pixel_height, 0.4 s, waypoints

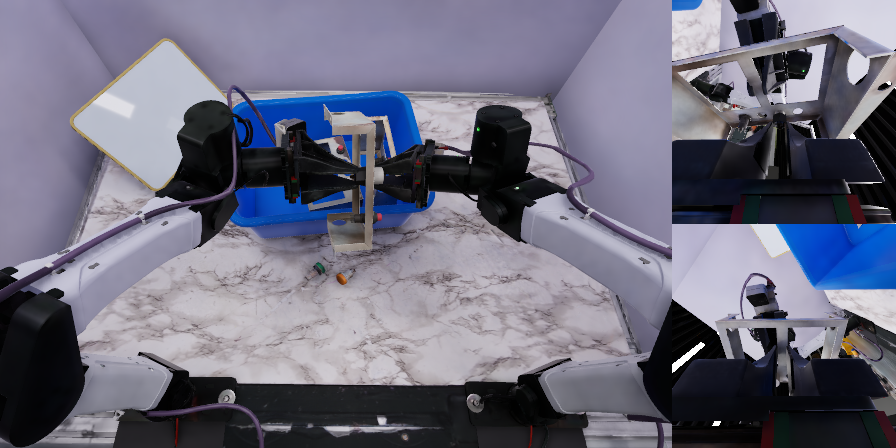R 58 463 328, -95 22 23, 3 79 -61, 15. L 18 416 296, 99 4 9, -1 -88 47, 20. Camera 715, 1 89 47, 100 -1 0

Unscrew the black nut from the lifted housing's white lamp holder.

R372175252501499500485 L346175299500500500529
